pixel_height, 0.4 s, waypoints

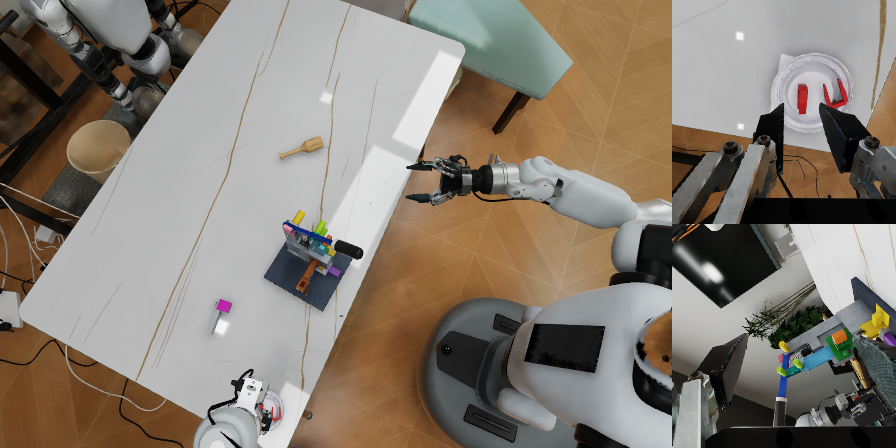R 174 942 415, -100 5 -2, 5 85 -52, 85. L -178 1021 -98, -4 100 5, 95 5 -29, 32. Camera 1100, 0 95 31, 100 0 0

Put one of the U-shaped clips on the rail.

R408183158500500500501 L261405037493499505499
